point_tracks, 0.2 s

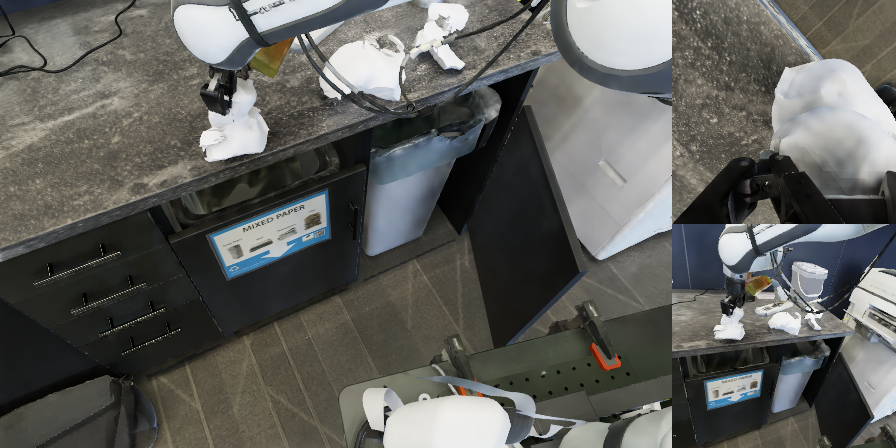R -166 -198 787, -8 46 88, -30 83 -46, 49. Camera 685, 0 -52 -85
0: (225.7, 46.2, 0.681)
1: (243.0, 89.0, 0.803)
2: (226.1, 119.2, 0.771)

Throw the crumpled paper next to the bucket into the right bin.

0: (226.2, 45.3, 0.678)
1: (238.7, 97.1, 0.790)
2: (231.4, 110.1, 0.777)
